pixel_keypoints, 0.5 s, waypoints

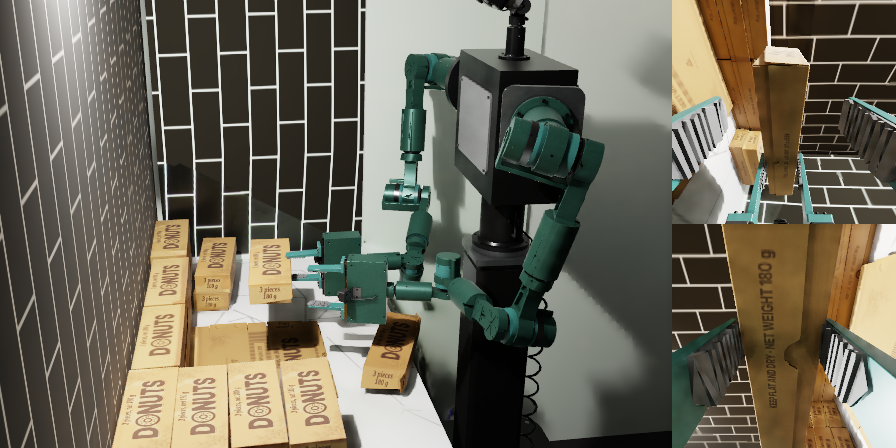R -106 102 1922, -99 5 -12, 0 94 35, 50. L -49 141 1806, -99 -4 13, -1 -94 -34, 80. Camera 954, 0 -94 -34

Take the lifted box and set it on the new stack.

R466535577421518578420551572 L531597500478565500479621499
